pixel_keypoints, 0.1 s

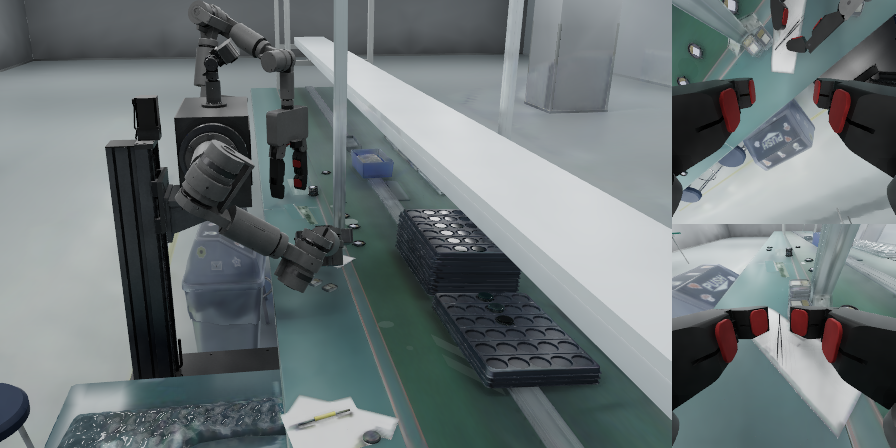R -63 69 2267, -10 10 99, 99 -4 10, 9. L -165 -121 2263, -1 94 34, -60 27 -76, 106. Camera 879, 0 -94 -34

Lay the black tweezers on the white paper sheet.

R485523499473527498493526500 L453400500443454502464443498
